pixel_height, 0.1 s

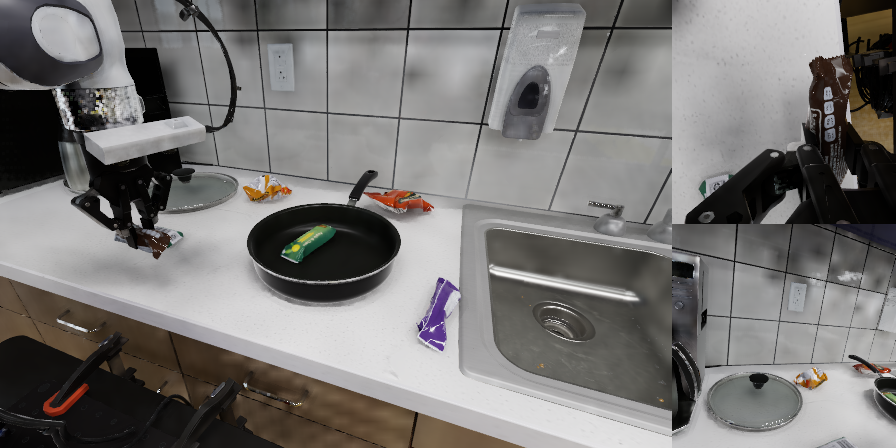R -299 259 439, 1 100 0, -49 0 -87, 24. Camera 362, 0 47 88, 100 -1 0

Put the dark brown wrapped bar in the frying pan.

R169232108500500501476
